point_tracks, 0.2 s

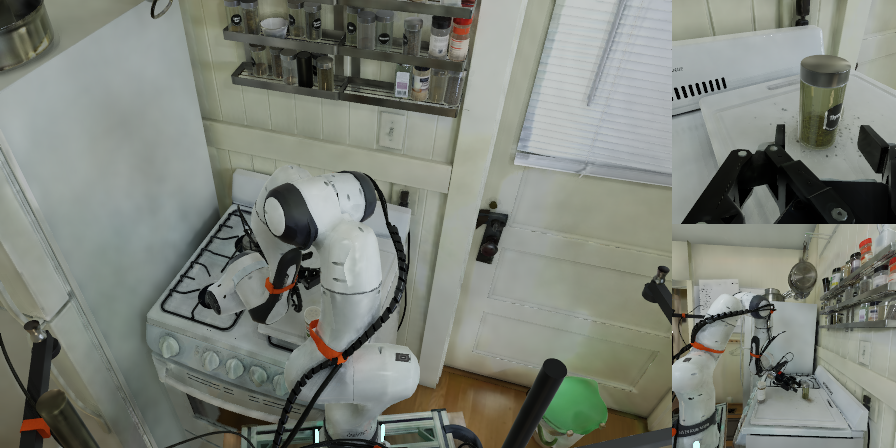R -51 106 1538, 72 -26 65, 67 51 -54, 63. Camera 1236, 0 -73 -68
0: (285.1, 274.9, 1.460)
1: (308.6, 253.5, 1.560)
2: (327.7, 269.6, 1.515)

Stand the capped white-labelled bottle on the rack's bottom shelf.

0: (276.2, 276.9, 1.395)
1: (302.9, 255.0, 1.493)
2: (321.9, 272.5, 1.446)
